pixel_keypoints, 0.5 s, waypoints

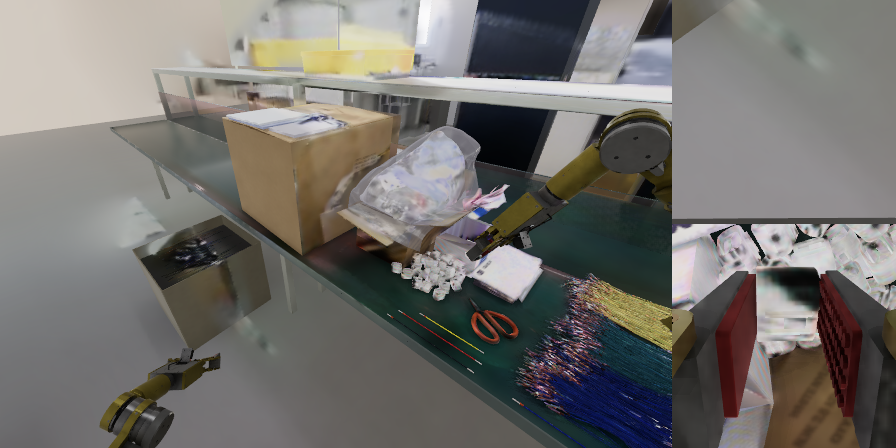R 345 70 666, -27 59 76, -89 13 -43, 23. L -416 421 865, 0 18 98, 100 -4 1, 83. Base. Camera 533, -1 -85 -53

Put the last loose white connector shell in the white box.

R691486489654527491645531493 L349718500 B500500499
